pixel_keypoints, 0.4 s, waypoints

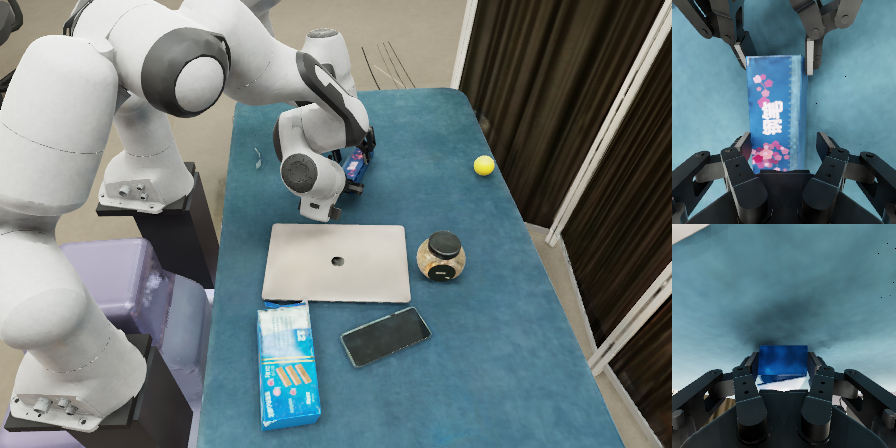R 19 -96 1196, 26 -1 97, -93 -27 25, 52. L 41 -167 1243, 21 72 67, -91 -11 41, 69. Camera 847, 0 -67 -74

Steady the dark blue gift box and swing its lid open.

R494436500520446501495437499 L498319479487378482523384483
